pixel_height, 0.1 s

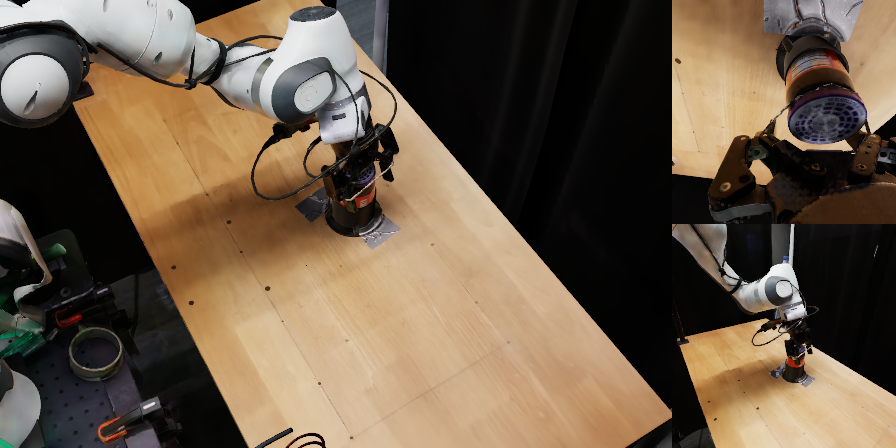R 50 1054 780, 26 93 -27, 70 1 72, 83. Camera 1157, -1 83 56, 100 1 0

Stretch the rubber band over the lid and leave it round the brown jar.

R375199097513501512501
